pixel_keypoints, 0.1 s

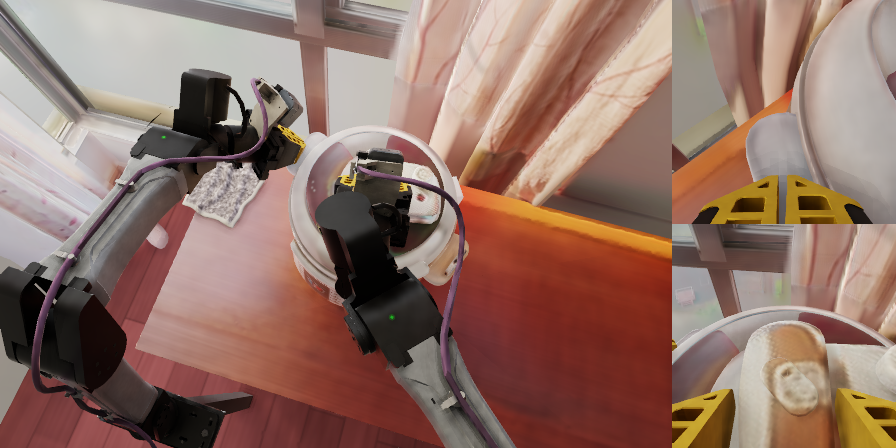R 54 -57 595, 15 -69 71, 99 14 -7, 47. L -64 -134 712, 78 -10 62, 48 73 -48, 0. Camera 839, 0 -35 -93

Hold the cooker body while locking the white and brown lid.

R542541523528462533542461539 L402394530465406534460396534
